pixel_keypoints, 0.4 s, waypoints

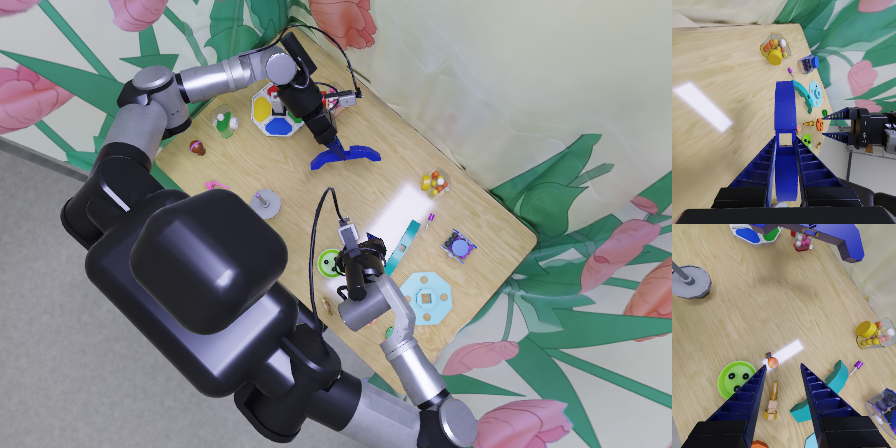R 58 38 1124, -9 -47 88, 92 -38 -11, 51. L 20 -181 1116, 59 61 53, 8 61 -79, 28. Camera 1235, 0 -13 -99

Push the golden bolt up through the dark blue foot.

R535592508516581515544572523 L480345500508399510507394490
